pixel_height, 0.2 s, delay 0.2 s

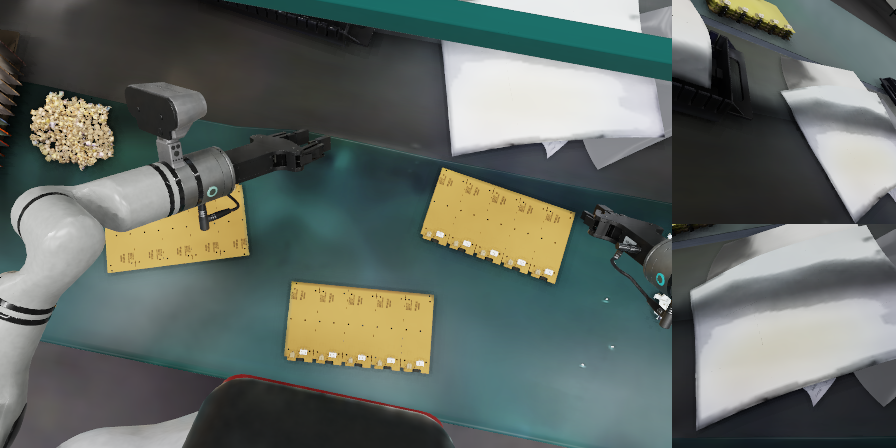R 338 739 139, -11 83 54, 97 21 -13, 0. L -35 720 228, 71 56 43, 71 -58 -41, 36. Camera 849, 0 99 17, 100 0 0

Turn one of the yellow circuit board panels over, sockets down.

R594224088485502503500 L348159112487505494499
